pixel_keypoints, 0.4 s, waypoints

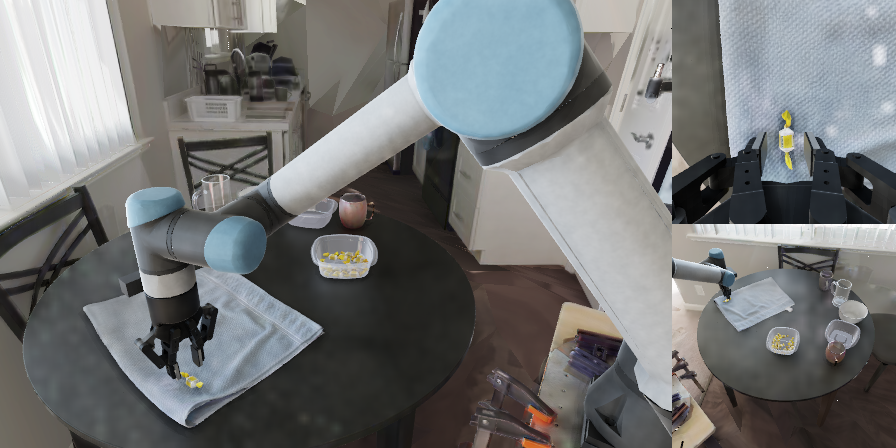R -254 234 674, 0 91 41, 65 -31 69, 33. Camera 551, 1 -91 -41

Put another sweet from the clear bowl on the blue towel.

R338605492333709490364682496
